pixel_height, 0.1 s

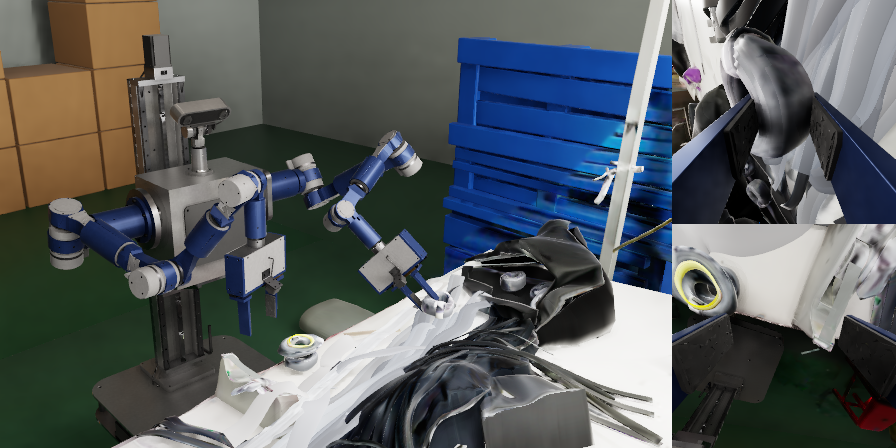R -164 699 1323, 0 100 -1, -49 -1 -87, 86. L 226 767 1548, 67 69 -27, -65 73 22, 35. Base. Camera 869, 0 34 94, 100 0 0

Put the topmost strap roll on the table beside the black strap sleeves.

R259320170500500500499 L384316077505538504465 B500500499
